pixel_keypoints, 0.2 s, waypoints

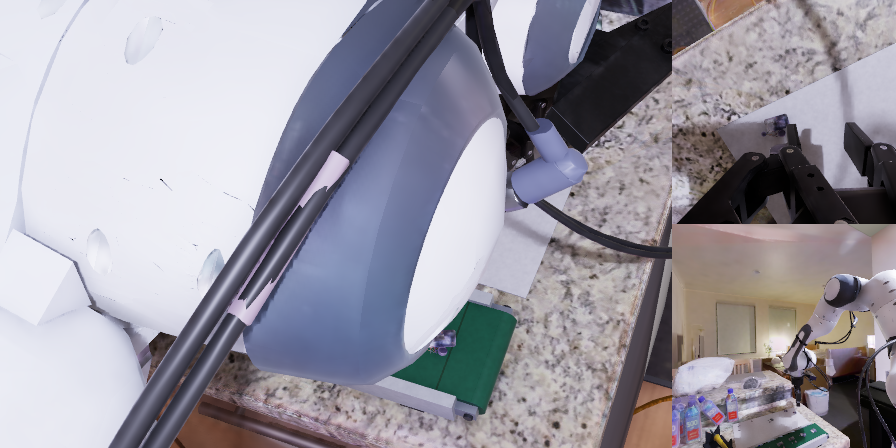R 175 -64 938, 17 52 84, -76 61 -22, 39. Camera 863, -16 -52 -84

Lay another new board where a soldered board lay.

R723252557736352553705413548
